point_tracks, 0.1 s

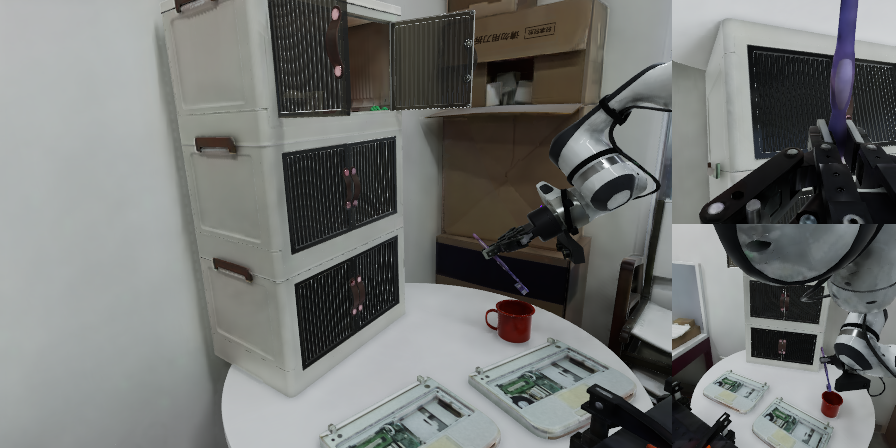R 365 67 970, -81 49 32, -27 17 -95, 13. Camera 580, -6 -96 -26
0: (536.9, 227.5, 0.931)
1: (487.8, 250.3, 0.986)
2: (488.9, 253.6, 0.955)

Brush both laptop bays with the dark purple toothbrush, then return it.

0: (535.6, 232.9, 0.946)
1: (486.6, 253.0, 1.001)
2: (486.7, 255.3, 0.983)
